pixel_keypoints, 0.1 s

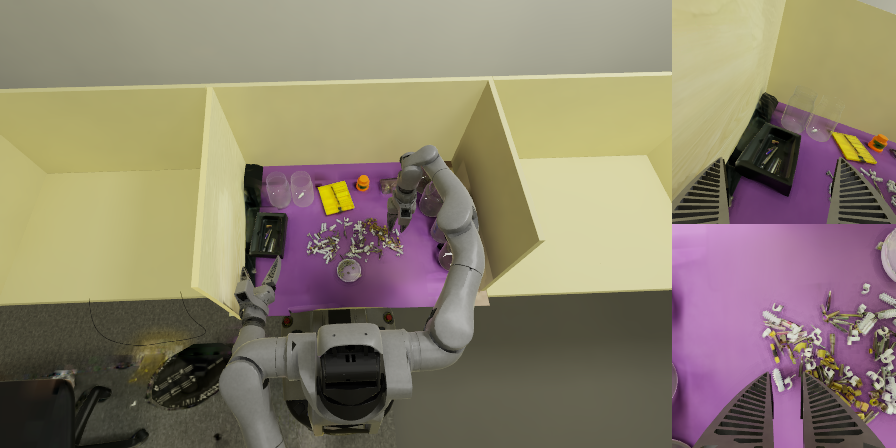R 237 18 1464, -1 59 81, -100 -4 2, 33. L -254 138 1272, -5 -64 77, 94 -29 -18, 119. Camera 1352, 0 -46 -89

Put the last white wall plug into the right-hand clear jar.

R565481503568509503552507503
